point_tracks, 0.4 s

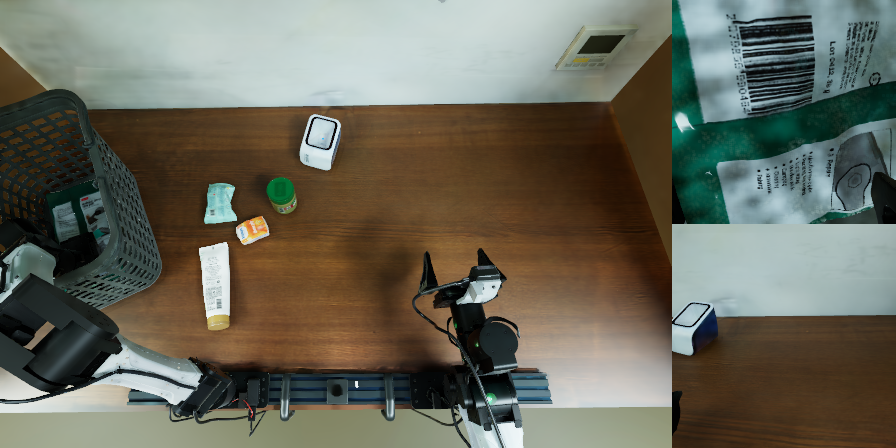R 231 65 695, -10 -90 43, 99 -7 8, 100. L -557 100 838, -13 15 98, -36 -93 10, 92. Camera 860, -2 -37 -93
0: (470.3, 319.5, 0.643)
1: (424.5, 259.6, 0.690)
2: (484.1, 254.9, 0.700)
10: (68.1, 264.4, 0.720)
11: (92.1, 244.2, 0.843)
12: (106.4, 289.0, 0.833)

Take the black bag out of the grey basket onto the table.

0: (470.3, 319.5, 0.643)
1: (424.6, 259.5, 0.690)
2: (484.1, 254.9, 0.699)
10: (64.9, 261.4, 0.704)
11: (88.6, 237.3, 0.824)
12: (105.9, 282.7, 0.821)
